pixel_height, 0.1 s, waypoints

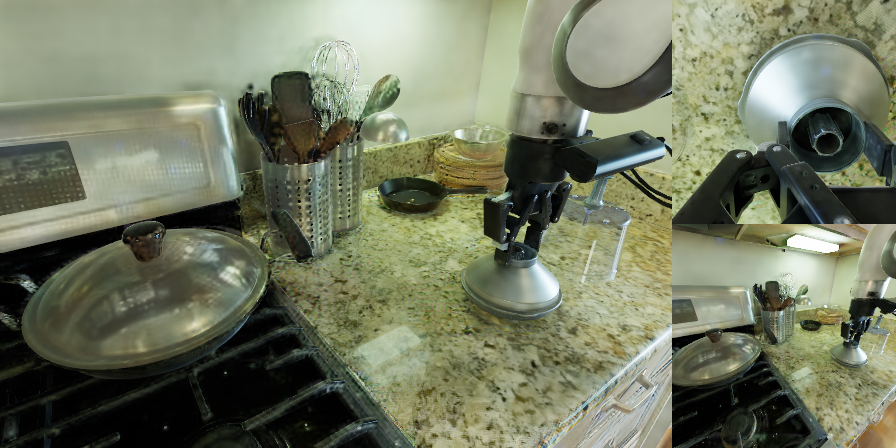R 251 291 462, 1 100 -2, -88 0 -47, 56. Camera 381, -1 47 89, 100 1 0

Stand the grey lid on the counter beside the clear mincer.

R510251084503496501460
